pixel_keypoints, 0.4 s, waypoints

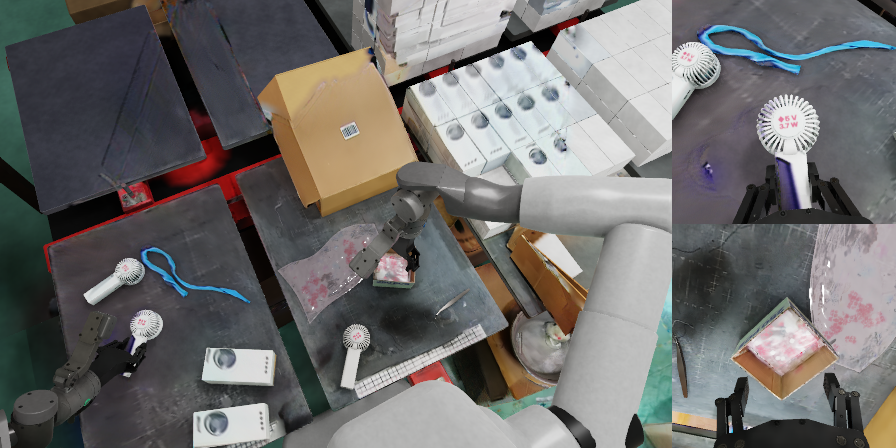R 133 70 1002, -3 46 89, -71 -64 31, 71. L -425 256 952, 19 -22 96, 96 26 -13, 28. Camera 1043, 0 -43 -90

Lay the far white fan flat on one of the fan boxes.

R568511500576569499543526501 L254723477302681480288673478
